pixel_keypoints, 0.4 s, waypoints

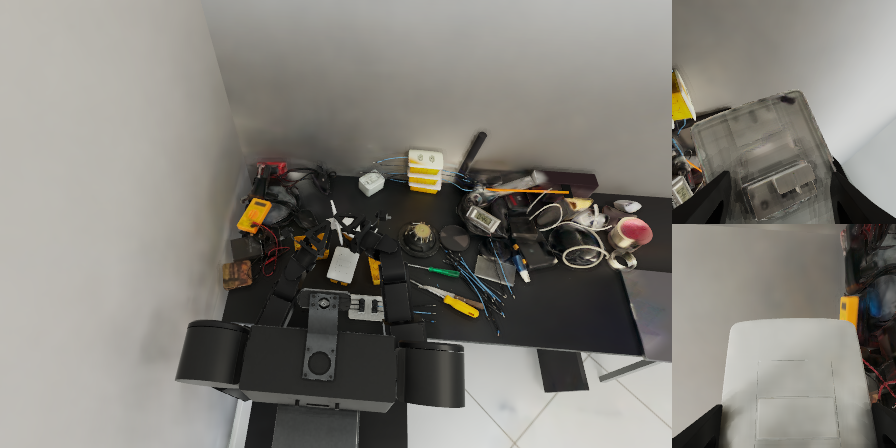R 11 0 1172, -80 -46 38, 11 51 85, 79. L -22 5 1176, 58 -82 3, -13 -12 -98, 56. Camera 1221, 1 -53 -85

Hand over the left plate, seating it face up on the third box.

R539530499503491506506513496 L458573496479521492484525500
